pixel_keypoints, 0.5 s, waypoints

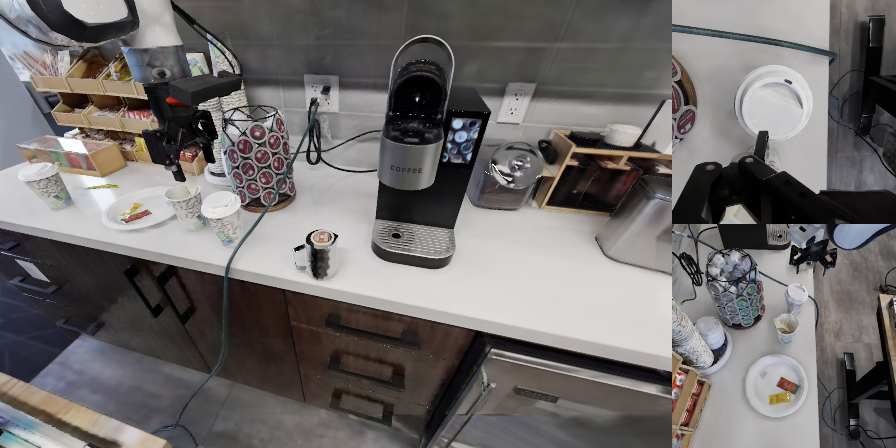R -285 -108 560, 2 80 60, -31 57 -76, 85. Camera 473, -1 -80 -60

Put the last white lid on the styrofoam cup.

R342329500378406497344437505
